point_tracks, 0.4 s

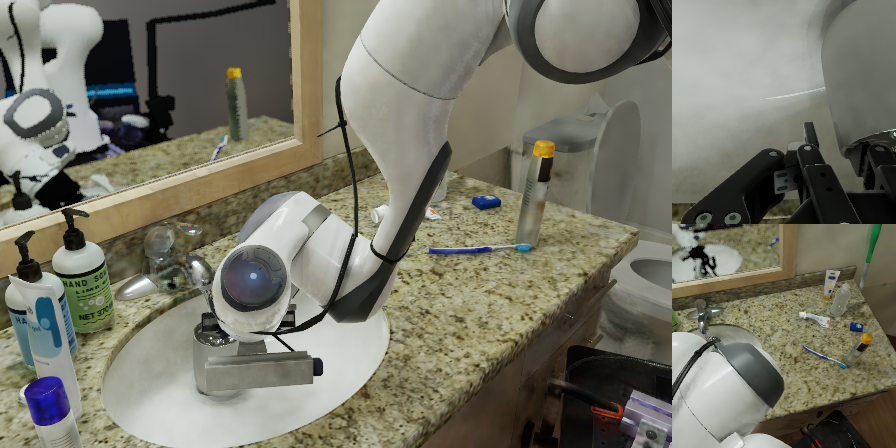R -139 166 941, -16 33 93, -98 2 -17, 27. Camera 527, 0 -89 -45
0: (249.5, 315.6, 0.829)
1: (262.8, 328.9, 0.945)
2: (232.9, 330.5, 0.937)

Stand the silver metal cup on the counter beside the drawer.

0: (246.2, 318.6, 0.835)
1: (249.7, 332.2, 0.949)
2: (236.9, 332.9, 0.945)
